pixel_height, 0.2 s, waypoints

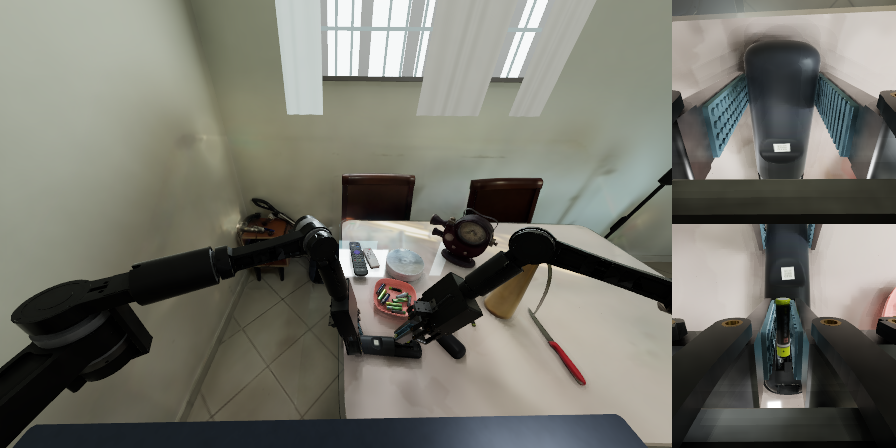R 172 547 298, -48 88 3, 7 0 100, 9. L 66 605 310, 26 97 -2, 6 0 100, 46. Base. Camera 623, 0 57 82, 100 -1 0

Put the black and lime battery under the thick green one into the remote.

R401340056500500500498 L359342018500500500483 B500500500
